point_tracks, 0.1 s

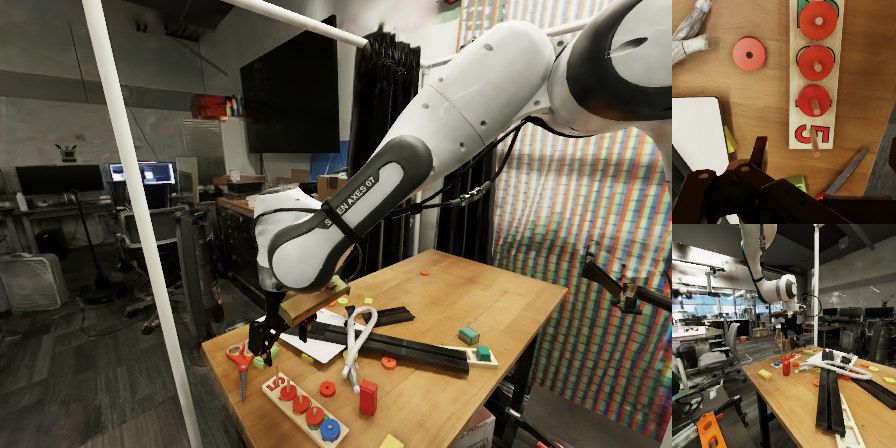R -103 269 568, 0 96 29, -68 21 -70, 83. Camera 525, -1 -97 -26
0: (283.7, 302.5, 0.533)
1: (305.6, 340.1, 0.604)
2: (265.6, 367.3, 0.531)

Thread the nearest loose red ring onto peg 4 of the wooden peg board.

0: (289.7, 298.6, 0.525)
1: (311.3, 338.6, 0.593)
2: (271.8, 365.8, 0.519)
